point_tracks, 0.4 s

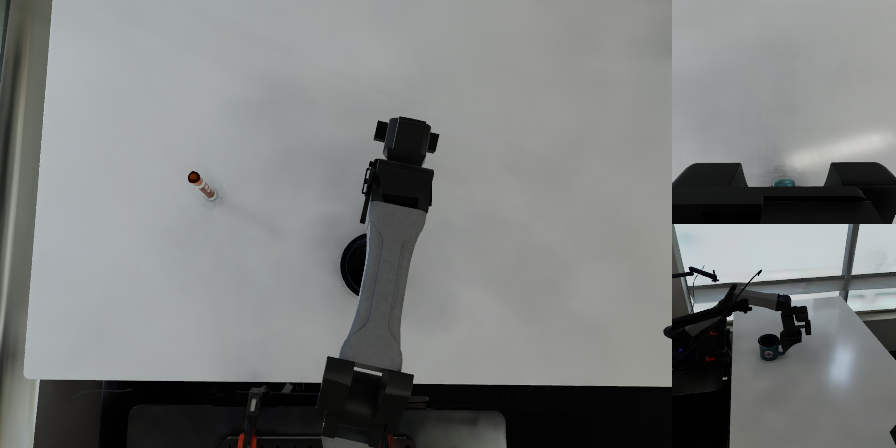R 76 1 884, 3 1 100, 97 23 -3, 23. Camera 915, 1 -17 -98
0: (386.2, 223.8, 0.764)
1: (369.1, 221.6, 0.884)
2: (394.3, 227.4, 0.883)

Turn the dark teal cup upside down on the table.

0: (385.1, 255.4, 0.719)
1: (380.7, 225.3, 0.832)
2: (393.3, 228.2, 0.832)
